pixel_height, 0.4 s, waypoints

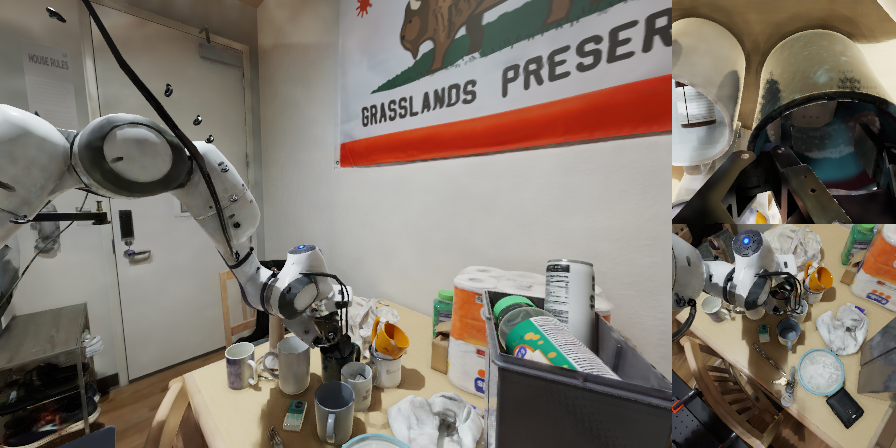R 8 461 718, 27 94 21, -63 0 78, 50. Camera 534, 0 12 99, 100 0 0

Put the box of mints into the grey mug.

R336339127500497500500
